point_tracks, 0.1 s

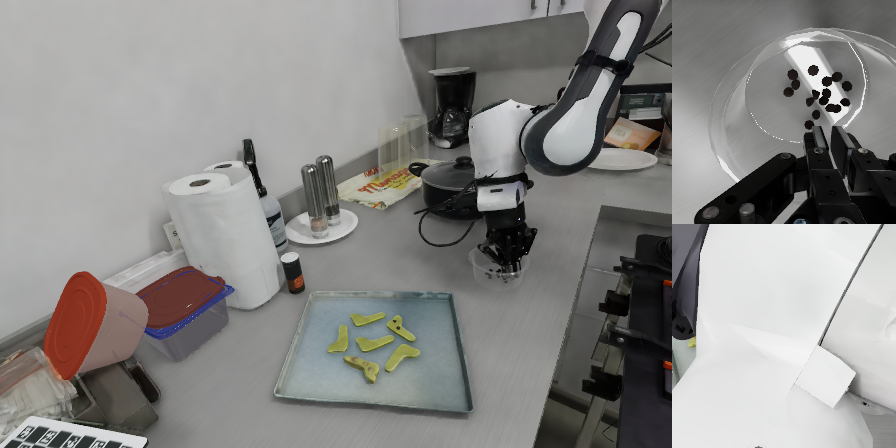R 368 102 714, 26 93 28, 93 -31 18, 12. Camera 488, -13 -88 -45
0: (505.3, 219.5, 0.680)
1: (505.7, 275.5, 0.711)
2: (518.5, 270.3, 0.717)

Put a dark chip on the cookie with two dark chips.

0: (501.8, 223.8, 0.684)
1: (500.5, 279.7, 0.714)
2: (513.4, 275.1, 0.720)
